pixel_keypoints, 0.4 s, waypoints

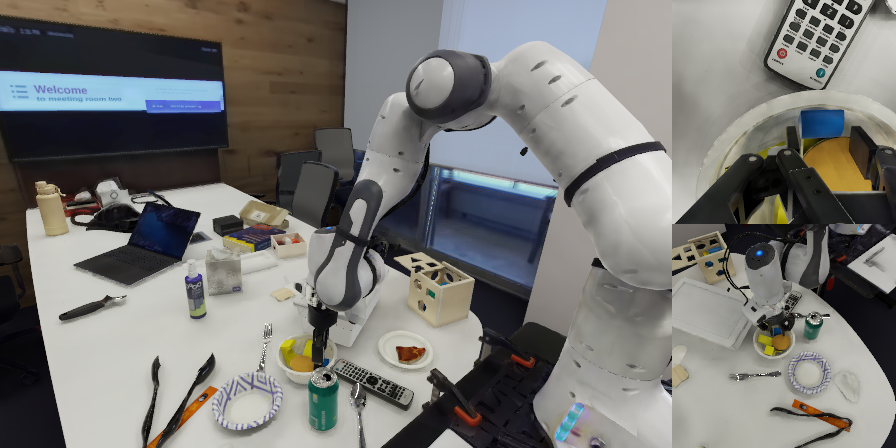R -41 343 863, -7 96 27, -9 26 -96, 43. Camera 662, 2 -94 -34

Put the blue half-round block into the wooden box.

R486641500484701477483708524
